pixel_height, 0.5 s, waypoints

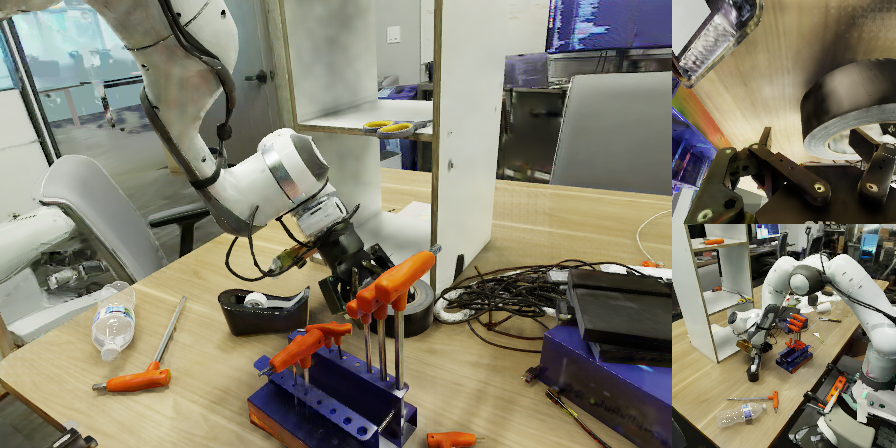R 43 435 576, 45 81 -38, 64 1 77, 83. Camera 473, -3 41 91, 100 8 0

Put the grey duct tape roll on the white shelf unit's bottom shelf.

R384317031502497502460
